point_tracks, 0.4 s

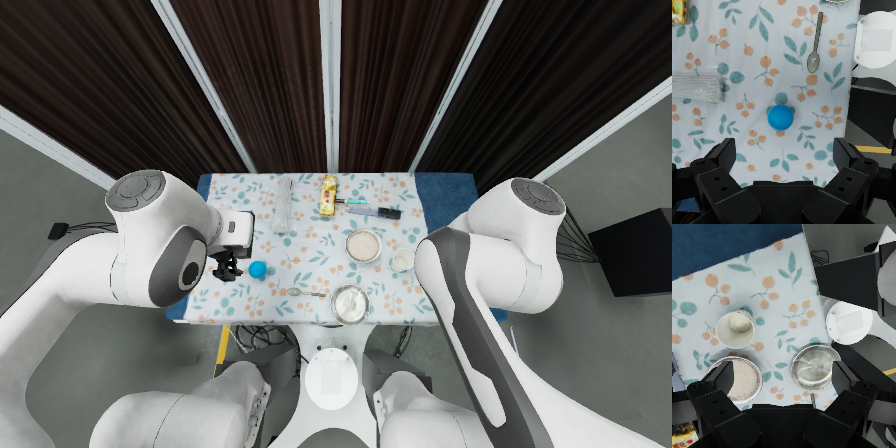R 227 109 608, -11 45 89, -29 84 -46, 85. L -238 75 607, 3 36 93, 3 93 -36, 85. Camera 881, 0 -38 -92
0: (452.7, 250.8, 0.501)
1: (429.4, 249.2, 0.632)
2: (424.3, 287.9, 0.583)
10: (217.4, 239.5, 0.495)
11: (238.3, 275.3, 0.588)
12: (243.0, 234.2, 0.626)

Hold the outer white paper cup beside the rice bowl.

0: (455.7, 243.9, 0.536)
1: (433.2, 248.8, 0.665)
2: (419.7, 278.8, 0.610)
10: (244.6, 240.3, 0.513)
11: (263.4, 274.5, 0.606)
12: (264.2, 234.8, 0.644)
